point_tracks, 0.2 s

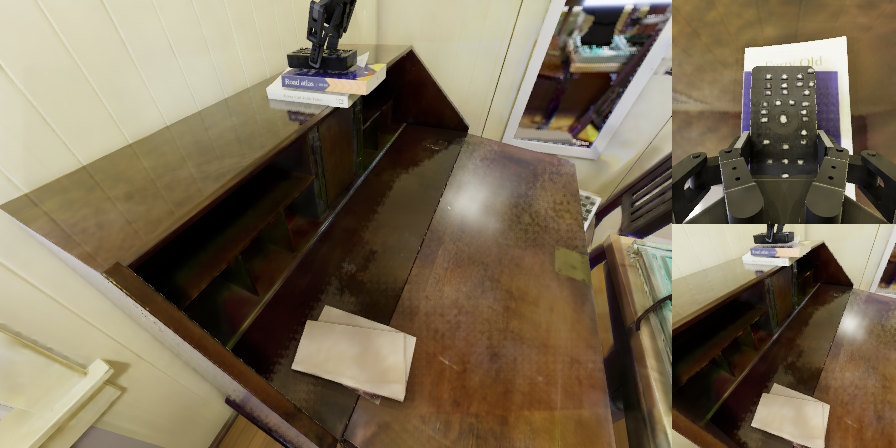R -24 -338 534, -27 57 78, 44 -64 62, 54. Camera 444, -7 -72 -69
0: (341.4, -24.3, 0.441)
1: (314.5, 58.2, 0.511)
2: (332.3, 48.9, 0.558)

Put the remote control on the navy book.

0: (340.5, -20.9, 0.444)
1: (319.1, 58.1, 0.526)
2: (327.3, 53.7, 0.548)
